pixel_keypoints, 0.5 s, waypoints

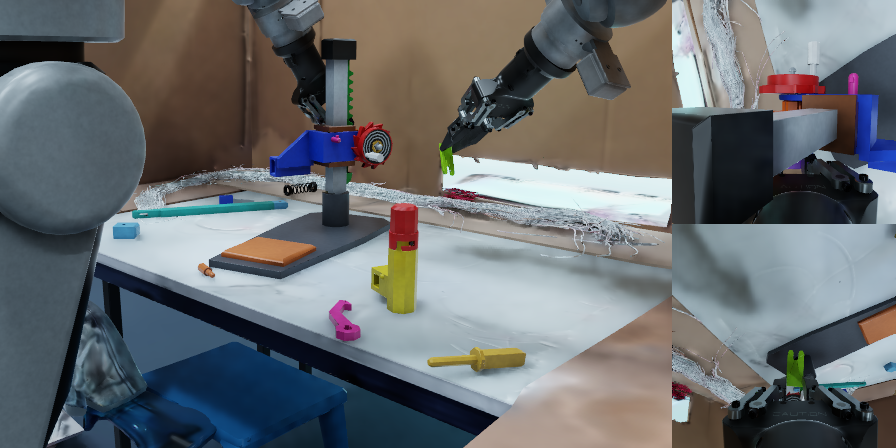R 152 -103 922, -50 51 70, -83 -5 -56, 19. L 19 -133 1124, 45 77 46, -74 60 -30, 20. Camera 272, 1 -97 -24

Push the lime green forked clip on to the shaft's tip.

R623298599571333597560328610 L477282500507383503516372497
